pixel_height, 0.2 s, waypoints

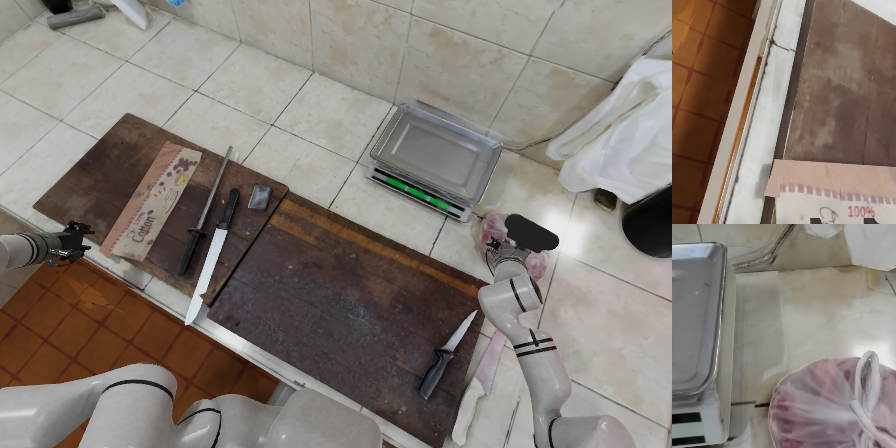R 417 810 332, 38 72 58, 83 0 -55, 0. L -578 759 321, -15 88 46, 24 -42 88, 32. Camera 927, 0 90 43, 100 0 0

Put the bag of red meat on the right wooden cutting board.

R513247124499502500500 L086240168500500500499
